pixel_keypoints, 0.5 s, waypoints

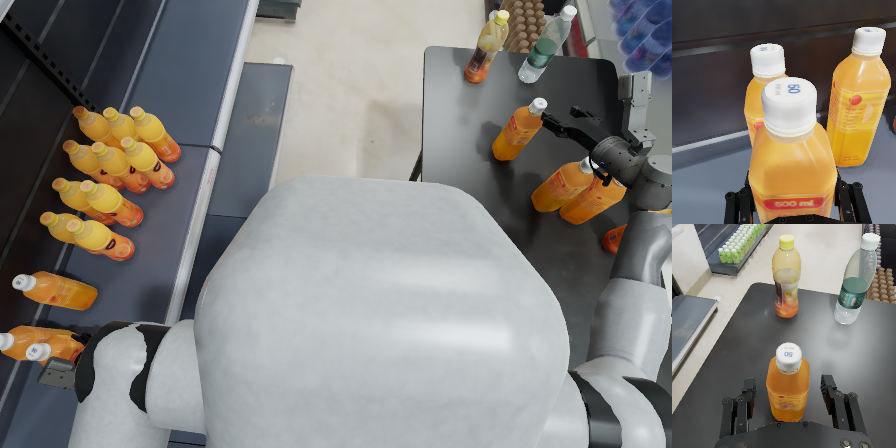R 485 -236 790, -18 -67 72, 98 -18 7, 60. L -579 278 790, -89 -27 38, 39 -87 30, 61. Camera 894, 0 -37 -93

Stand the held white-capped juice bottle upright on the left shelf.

R763378499706341499743332499 L270728512241679504229707519
